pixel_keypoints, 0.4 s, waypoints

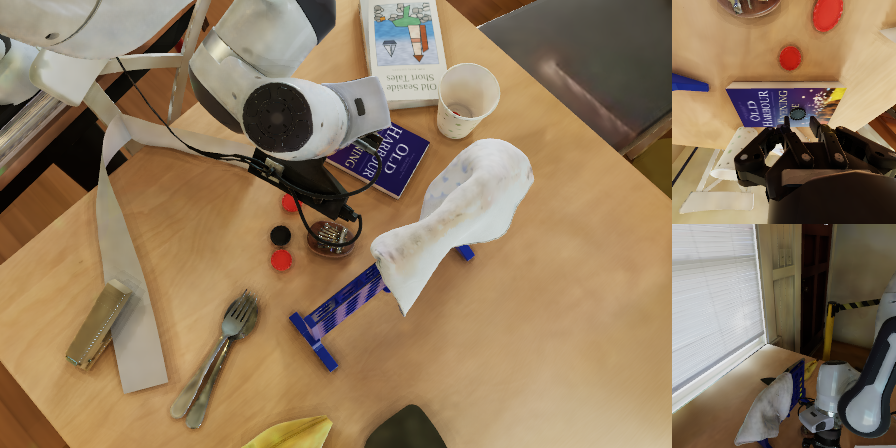R 17 -147 951, 22 -12 97, -86 -48 13, 41. Camera 941, 0 -26 -97

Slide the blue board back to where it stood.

R459432448490462458457433457
